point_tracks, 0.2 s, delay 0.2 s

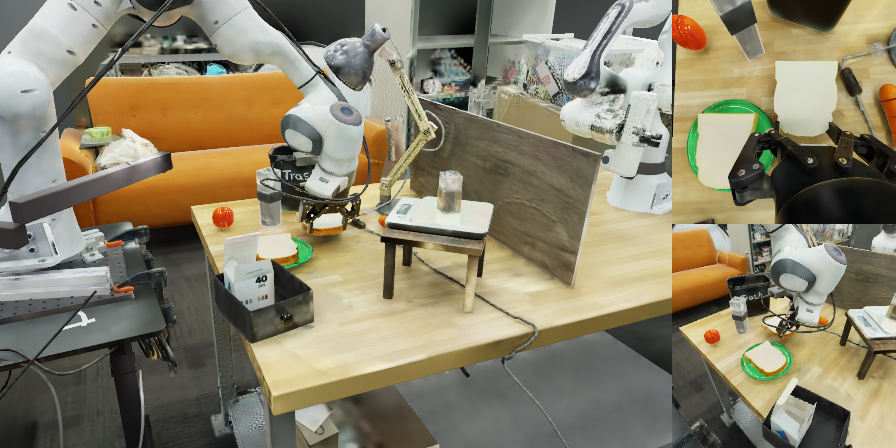R -24 11 1394, -13 69 72, 96 -9 27, 82. Camera 576, 0 -93 -38
0: (332.6, 193.4, 1.308)
1: (306.5, 230.6, 1.381)
2: (346.1, 226.7, 1.408)

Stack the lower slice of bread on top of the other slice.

0: (311.5, 191.2, 1.250)
1: (290.7, 229.6, 1.325)
2: (321.4, 225.8, 1.347)
